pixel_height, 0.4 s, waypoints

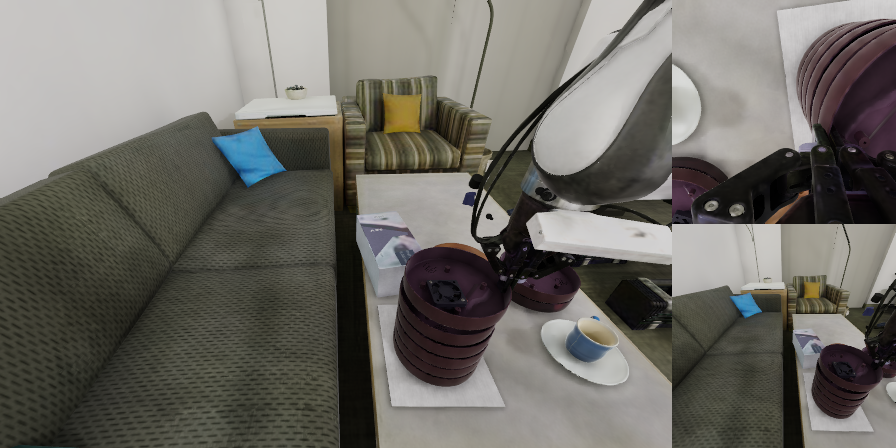R 273 343 317, -7 100 1, -98 -7 17, 4. Camera 547, -2 55 83, 100 3 0

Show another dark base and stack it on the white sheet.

R505284205500500500497
